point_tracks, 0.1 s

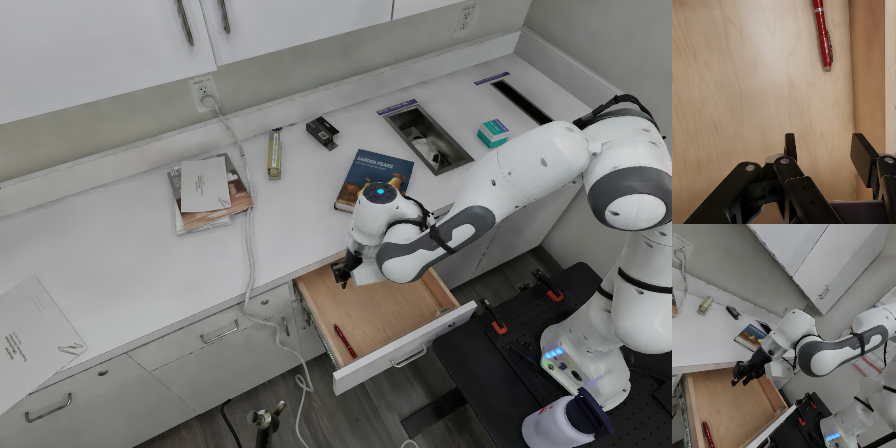R 42 157 1089, -14 65 75, -94 16 -32, 45. Camera 983, 0 -59 -80
0: (360.1, 256.1, 0.999)
1: (362.9, 279.8, 1.099)
2: (340.4, 284.8, 1.079)

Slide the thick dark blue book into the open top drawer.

0: (365.0, 225.0, 0.978)
1: (373.1, 251.6, 1.078)
2: (345.7, 253.2, 1.069)
